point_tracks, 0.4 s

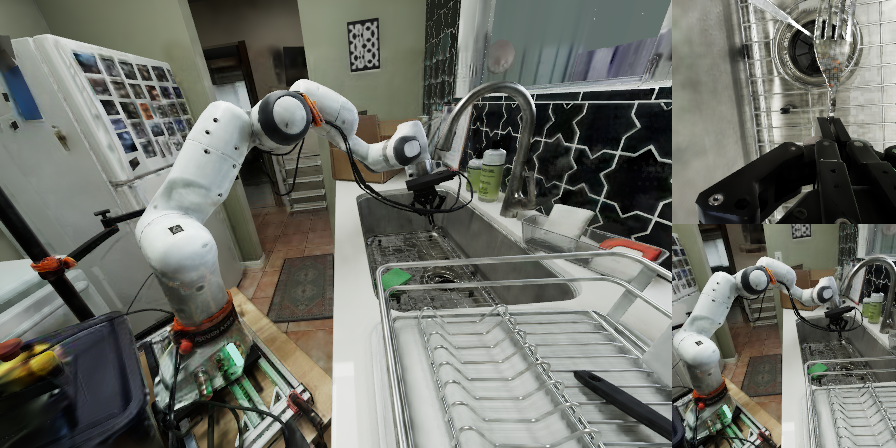R 342 -11 878, 31 92 23, -93 25 28, 5. Camera 627, -12 -89 -44
0: (423.6, 189.0, 0.850)
1: (435.0, 220.1, 0.874)
2: (427.7, 221.9, 0.881)

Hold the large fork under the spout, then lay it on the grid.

0: (420.6, 206.2, 0.870)
1: (425.4, 236.0, 0.912)
2: (419.7, 236.6, 0.916)
